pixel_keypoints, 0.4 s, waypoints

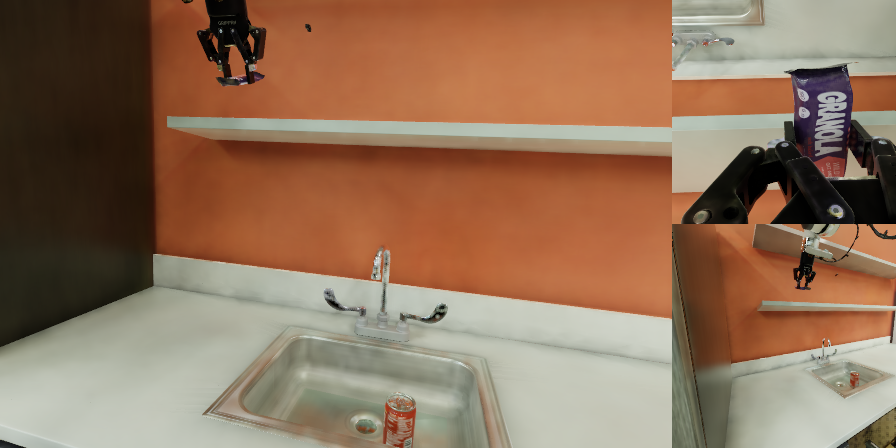R -201 -302 755, 5 86 51, -97 -8 23, 43. Camera 519, 5 -99 -15

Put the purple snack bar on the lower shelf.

R419228635431313632422312619
